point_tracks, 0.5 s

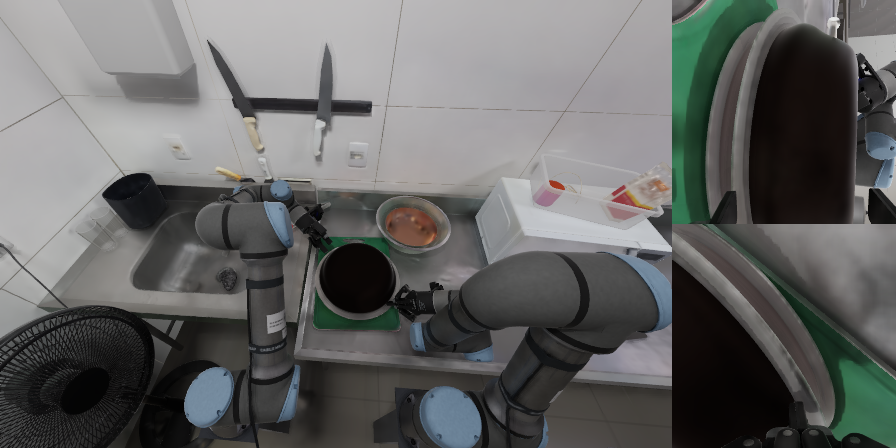R 198 288 919, -76 21 62, 25 97 -2, 0. L -29 99 1041, 68 70 -20, 22 -46 -86, 88. Camera 938, 0 -65 -76
0: (422.5, 302.6, 0.845)
1: (389.8, 300.6, 0.920)
2: (391.2, 306.0, 0.919)
10: (309.5, 227.5, 1.065)
11: (331.6, 242.8, 0.995)
12: (326.3, 252.8, 1.087)

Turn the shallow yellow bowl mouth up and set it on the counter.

10: (310.4, 228.8, 1.067)
11: (332.4, 244.3, 0.997)
12: (327.1, 254.1, 1.089)
